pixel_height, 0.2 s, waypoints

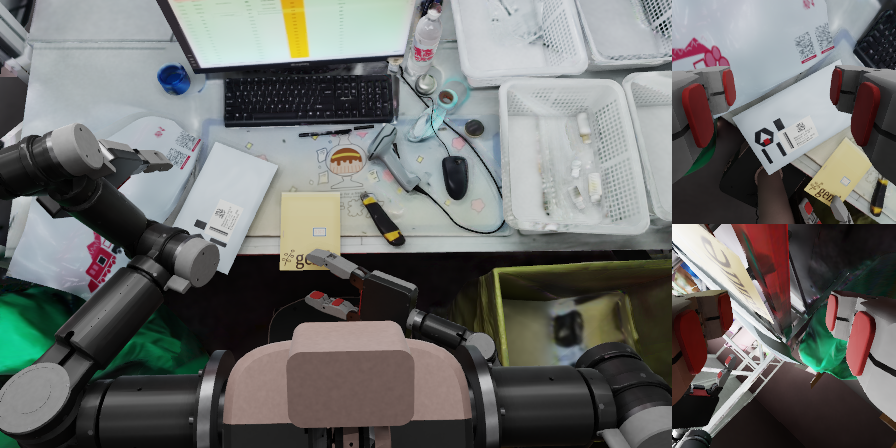R -57 1122 163, -83 39 40, -7 63 -77, 102. L -407 925 336, 0 95 32, 76 -21 62, 105. Camera 1121, 0 97 26, 100 0 0

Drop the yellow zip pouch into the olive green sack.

R317275005521495491484 L144182197500500500501
